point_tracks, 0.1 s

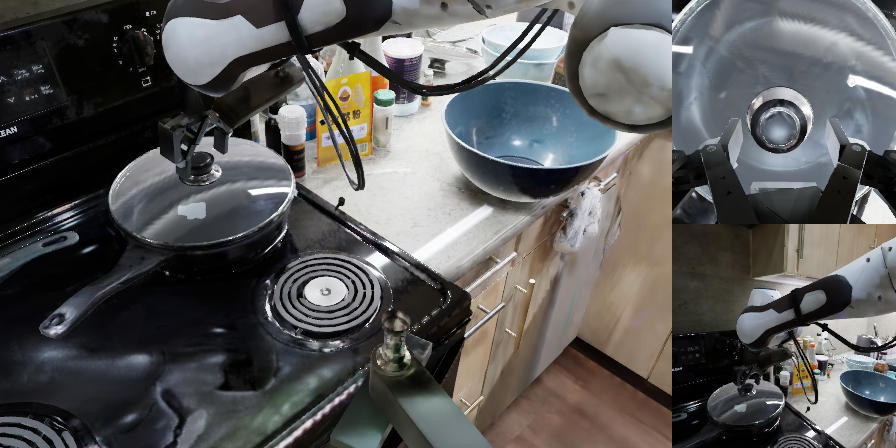R -190 -90 897, -18 68 71, 56 -52 64, 71. Camera 667, 0 -78 -63
0: (205.4, 90.6, 0.811)
1: (179.2, 175.8, 0.868)
2: (224.0, 146.2, 0.926)

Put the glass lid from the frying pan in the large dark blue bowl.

0: (202.8, 95.2, 0.819)
1: (185.3, 171.4, 0.889)
2: (210.5, 154.8, 0.922)
